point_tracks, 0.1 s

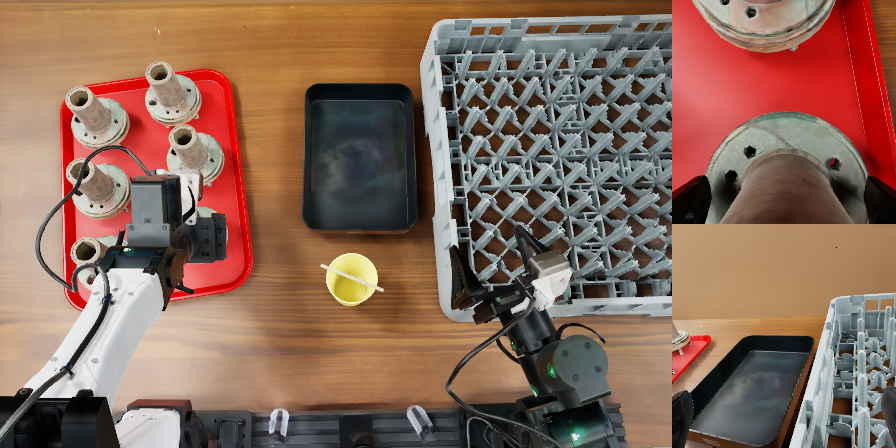R 200 27 739, -34 -88 32, 93 -27 26, 95. L -221 6 877, 0 -20 98, 100 1 1, 77. Camera 909, 0 -30 -95
0: (530.5, 331.2, 0.701)
1: (450.2, 257.2, 0.725)
2: (525.8, 232.6, 0.754)
10: (172.1, 246.1, 0.759)
11: (225.1, 227.9, 0.877)
12: (162.4, 227.4, 0.876)

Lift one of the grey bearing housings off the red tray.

0: (530.5, 331.2, 0.701)
1: (450.2, 257.2, 0.724)
2: (525.8, 232.6, 0.754)
10: (172.2, 246.3, 0.760)
11: (224.8, 228.2, 0.878)
12: (162.9, 227.7, 0.877)
